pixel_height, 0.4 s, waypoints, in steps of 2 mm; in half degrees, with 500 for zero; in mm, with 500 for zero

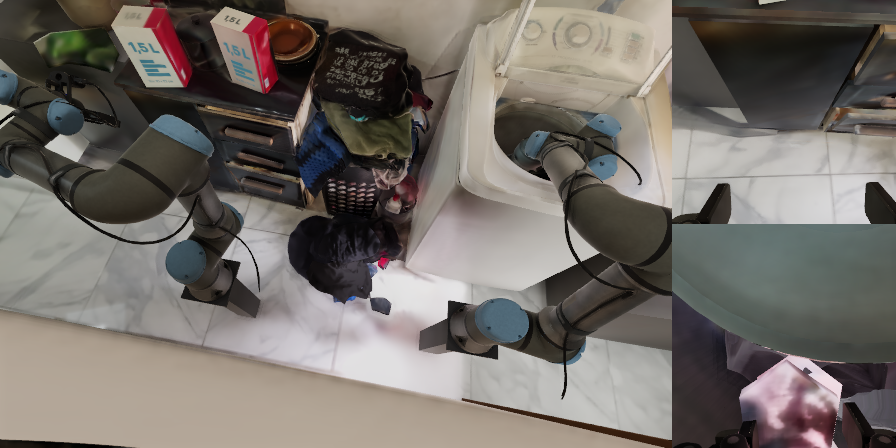R 699 1013 598, -17 98 -8, 98 18 8, 56. L -738 815 731, 10 88 47, 98 -1 -20, 88. Camera 1681, 0 91 42, 100 0 0

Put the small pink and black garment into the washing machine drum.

R529191331499500500480 L107122433500500500501
